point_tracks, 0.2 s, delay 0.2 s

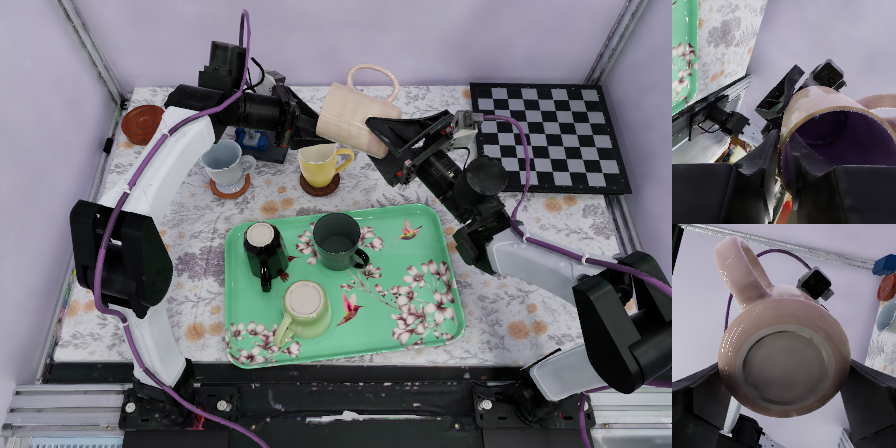R 61 -141 813, -63 -75 20, -1 27 96, 86. L -10 -151 850, 90 5 43, 31 -77 -56, 7. Camera 948, -3 -51 -86
0: (425.3, 190.2, 0.788)
1: (377.4, 118.5, 0.762)
2: (371.8, 148.1, 0.864)
10: (259.6, 122.7, 0.798)
11: (332.5, 125.3, 0.842)
12: (327.5, 139.5, 0.857)

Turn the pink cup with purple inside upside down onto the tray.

0: (425.4, 187.5, 0.784)
1: (377.0, 120.8, 0.774)
2: (373.2, 138.6, 0.838)
10: (259.6, 123.3, 0.798)
11: (332.0, 128.5, 0.844)
12: (328.2, 139.1, 0.855)
